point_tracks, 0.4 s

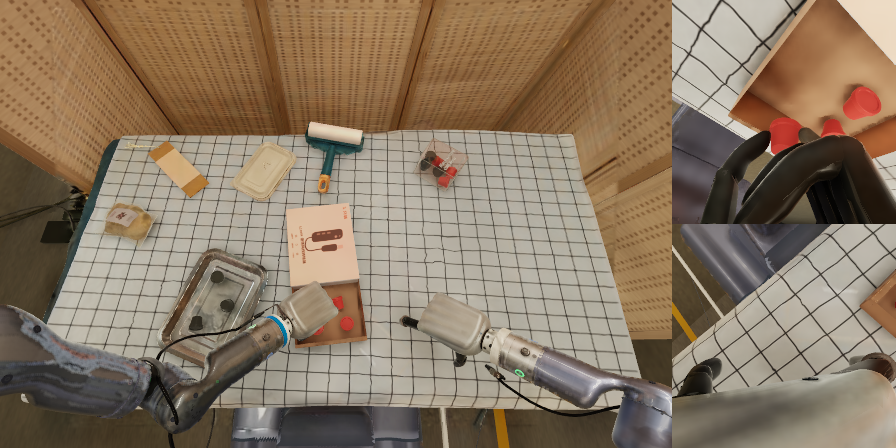R 190 233 605, -13 66 74, -77 -54 35, 106, tips -3 66 143, -4 161 140, -23 81 103, -33 82 79, -50 83 72. L -45 218 648, 21 71 67, 71 -58 39, 25, tips 15 94 115, 38 116 140, 35 78 87, 45 82 70, 57 85 57. Camera 748, 0 -37 -93
0: (456.3, 313.9, 0.516)
1: (459.4, 362.3, 0.583)
2: (404.2, 319.9, 0.627)
3: (-0.003, 0.066, 0.143)
4: (-0.004, 0.161, 0.140)
5: (-0.023, 0.081, 0.103)
6: (-0.033, 0.082, 0.079)
7: (-0.050, 0.083, 0.072)
10: (298.9, 294.3, 0.567)
11: (322.7, 318.1, 0.656)
12: (307.2, 332.9, 0.639)
13: (0.015, 0.094, 0.115)
14: (0.038, 0.116, 0.140)
15: (0.035, 0.078, 0.087)
16: (0.045, 0.082, 0.070)
17: (0.057, 0.085, 0.057)

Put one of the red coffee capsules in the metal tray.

10: (297.0, 292.9, 0.559)
11: (318.9, 319.3, 0.646)
12: (308.2, 329.6, 0.634)
